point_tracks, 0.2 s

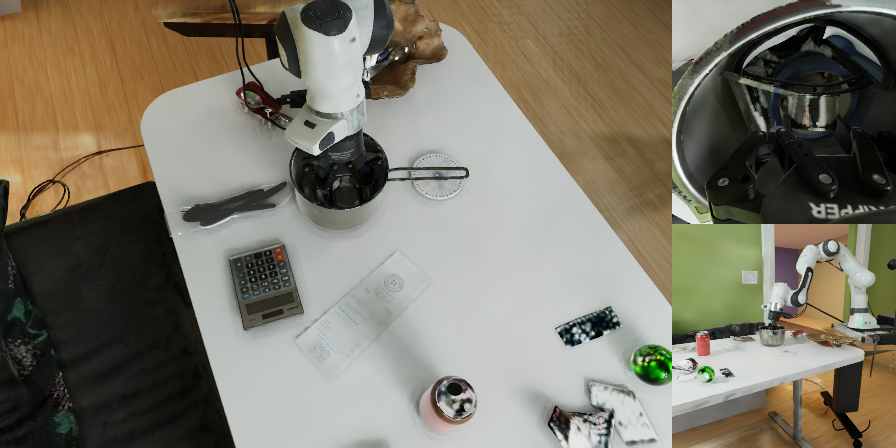R 19 -52 908, 9 63 77, 100 -8 -5, 50. Camera 823, 1 -46 -89
0: (340.9, 145.9, 0.816)
1: (327.3, 197.1, 0.910)
2: (365.5, 193.8, 0.907)

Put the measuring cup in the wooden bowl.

0: (340.5, 136.9, 0.809)
1: (337.9, 188.4, 0.902)
2: (354.0, 187.0, 0.901)
